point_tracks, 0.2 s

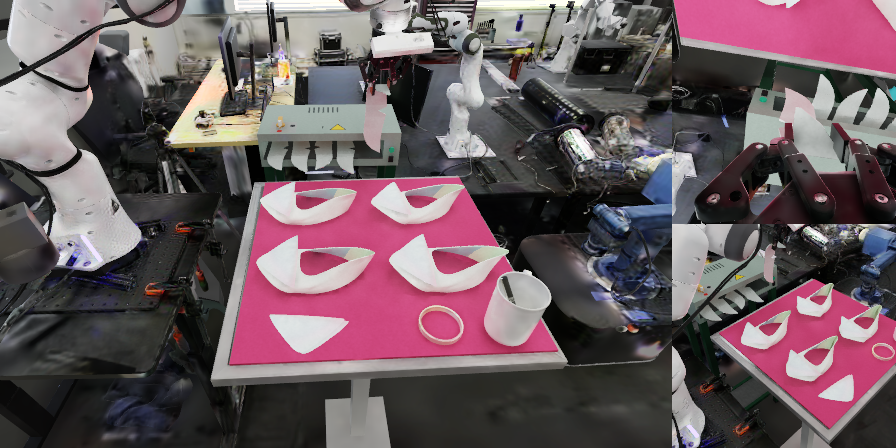R 120 -359 980, -1 59 81, -98 16 -12, 42. Camera 632, 0 -78 -63
0: (386.2, 45.2, 0.883)
1: (392.0, 88.1, 0.983)
2: (369.7, 90.7, 0.976)

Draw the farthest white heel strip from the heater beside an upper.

0: (386.2, 45.2, 0.883)
1: (384.9, 89.0, 0.981)
2: (377.0, 89.9, 0.978)
